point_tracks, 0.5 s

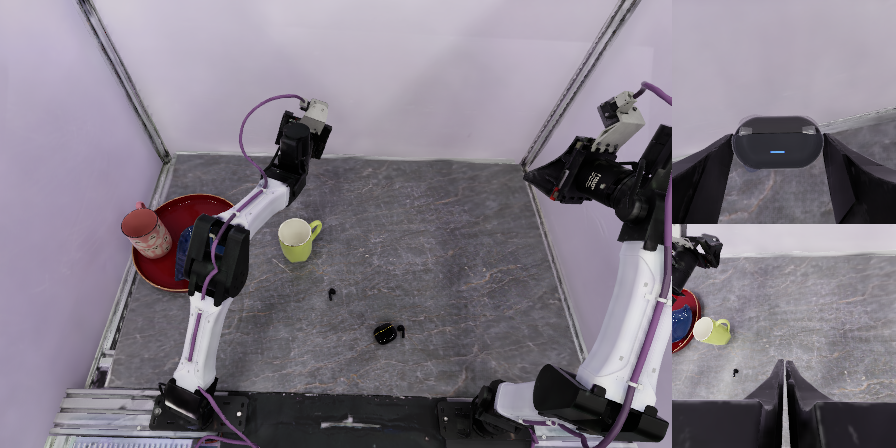R 338 -85 664, -37 -49 79, 90 1 43, 0. L -89 -245 1025, 7 -76 65, 94 27 20, 68. Camera 939, 1 -54 -84
0: (597.2, 206.3, 0.569)
1: (530.0, 173.7, 0.659)
2: (538.0, 174.4, 0.668)
10: (295.9, 160.8, 0.947)
11: (318.1, 136.5, 1.034)
12: (286.0, 126.0, 1.016)

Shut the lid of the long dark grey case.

0: (597.1, 206.3, 0.570)
1: (529.9, 173.7, 0.660)
2: (537.9, 174.5, 0.668)
10: (275.0, 162.2, 0.934)
11: (293.1, 139.2, 1.027)
12: (268.5, 133.7, 1.017)
